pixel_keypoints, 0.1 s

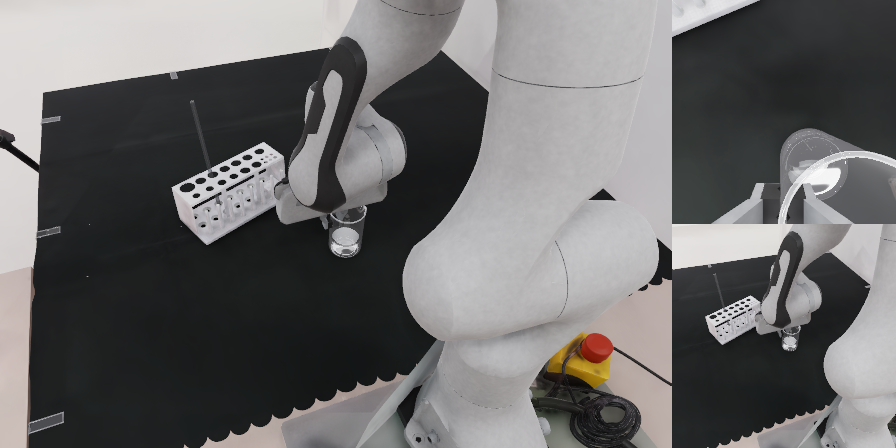R -8 -5 939, -1 71 70, 94 -24 26, 4. Camera 742, 2 -71 -71

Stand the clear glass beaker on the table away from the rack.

R496418508491494508500491507
